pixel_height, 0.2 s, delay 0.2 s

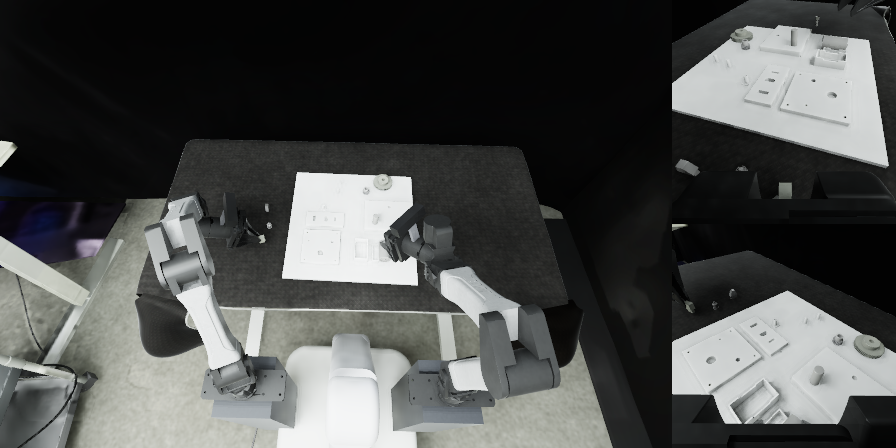R 137 869 474, -60 44 67, 73 -4 68, 35. L -239 937 522, 86 47 20, 24 -1 -97, 9. Camera 969, 0 85 52, 100 1 0

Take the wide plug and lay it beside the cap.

R397253076493542503499 L256241021500500501491
